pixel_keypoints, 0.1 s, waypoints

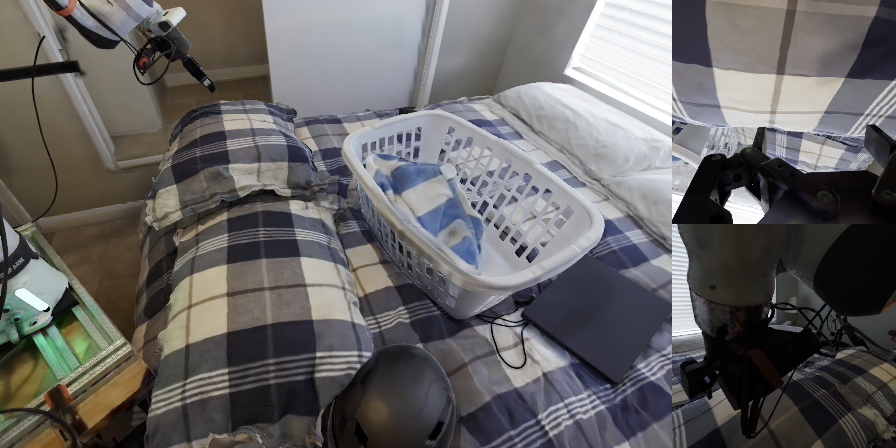R -357 -394 1020, 54 57 61, -39 -47 79, 87. Camera 721, 2 -72 -69

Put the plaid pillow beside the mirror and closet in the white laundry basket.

R345244502382301500377293501
